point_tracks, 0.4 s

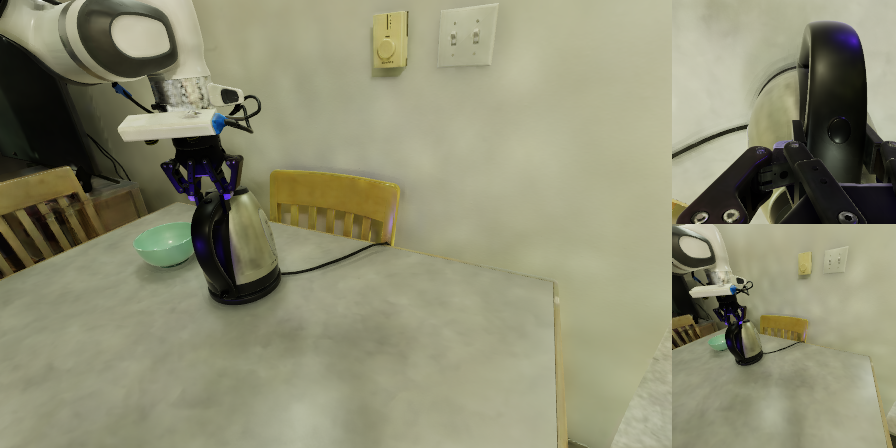R -223 -31 606, 7 89 44, -100 4 7, 42. Camera 443, -7 -89 -45
0: (197.1, 141.1, 0.552)
1: (230.3, 206.4, 0.603)
2: (197.4, 207.9, 0.608)

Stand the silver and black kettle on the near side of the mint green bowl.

0: (191.1, 121.2, 0.534)
1: (214.6, 190.8, 0.587)
2: (203.0, 191.2, 0.588)
